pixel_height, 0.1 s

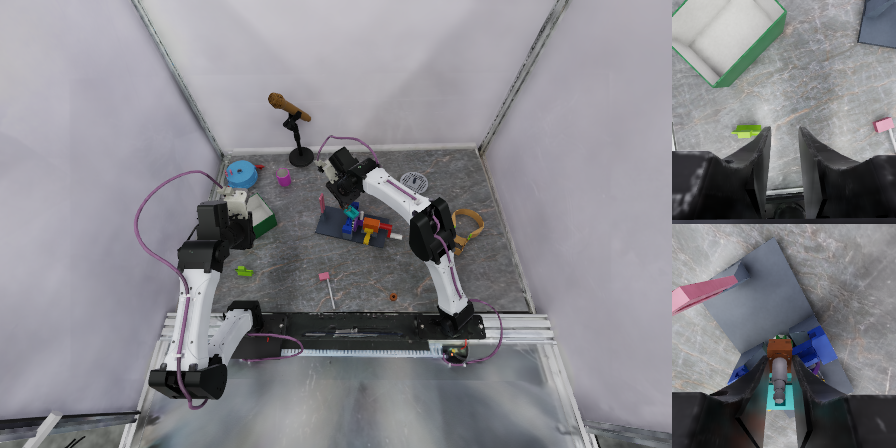R -13 846 569, -33 88 33, 72 0 70, 20. L -289 736 393, 8 70 71, 99 1 -11, 22. Camera 971, -4 87 50, 100 5 0

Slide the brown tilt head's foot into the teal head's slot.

R344203127499501499480 L249234235500500500501
